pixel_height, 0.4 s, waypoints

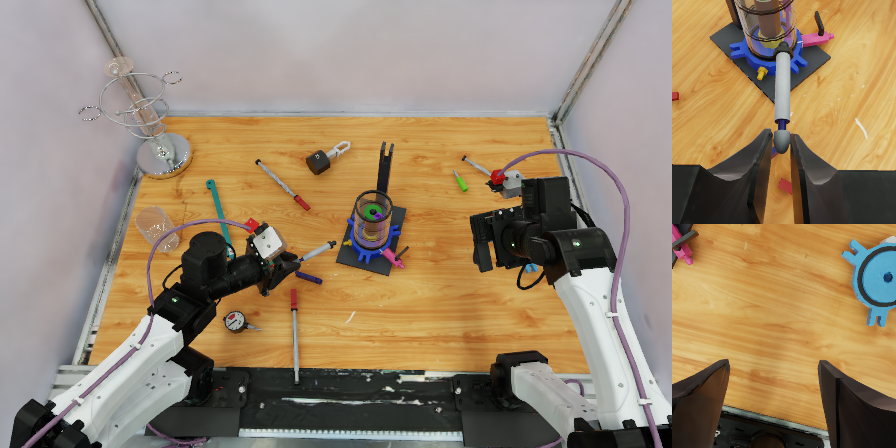R 282 759 377, -15 82 56, 97 0 25, 66. L -98 799 379, 82 28 50, 51 5 -86, 11. Camera 962, -2 86 50, 100 2 0

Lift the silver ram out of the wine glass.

R495252203500500500499 L370283111498501488489
